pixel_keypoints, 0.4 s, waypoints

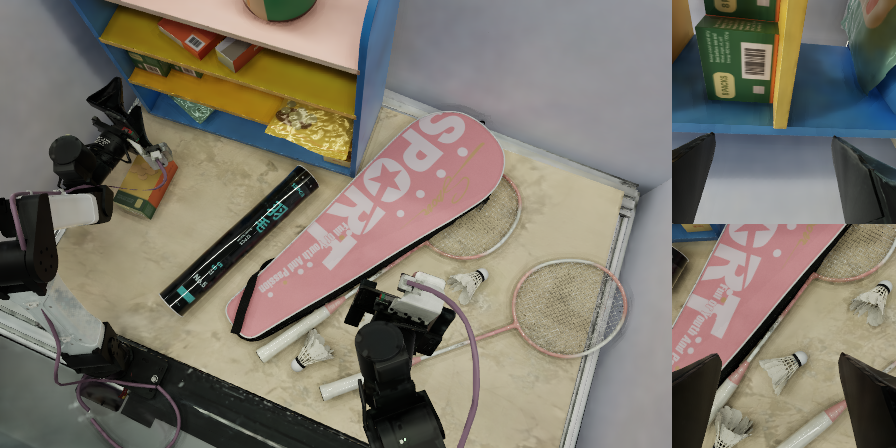R 96 120 798, 23 -65 73, 95 32 -2, 86. L -420 -254 1020, 46 -83 31, 8 39 92, 86. Camera 1047, 0 -30 -95

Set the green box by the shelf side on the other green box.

R548708500528596500591628500 L267363504314318505293270497
